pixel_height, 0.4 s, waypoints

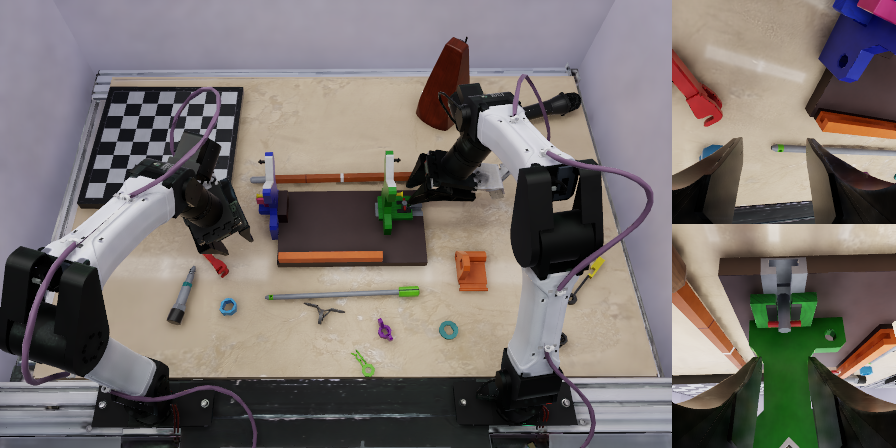R 145 880 543, -31 95 -4, 2 -3 -100, 35. L -194 872 437, 17 96 24, 89 -26 38, 46. Camera 957, -1 88 48, 100 1 0

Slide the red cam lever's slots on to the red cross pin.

R416192077500500500499 L216253081496471522501
